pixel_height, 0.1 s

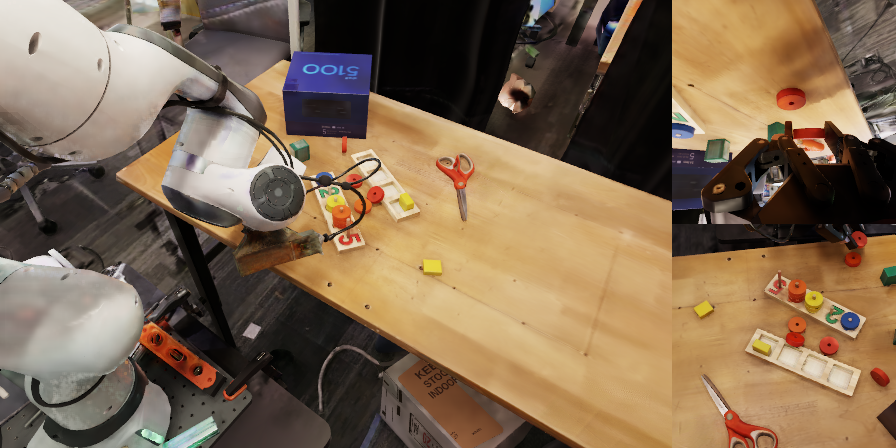R -162 645 607, -26 75 61, -93 -3 -36, 35. Camera 698, 0 75 67, 100 0 0

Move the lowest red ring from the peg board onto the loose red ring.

R257212043502501497465
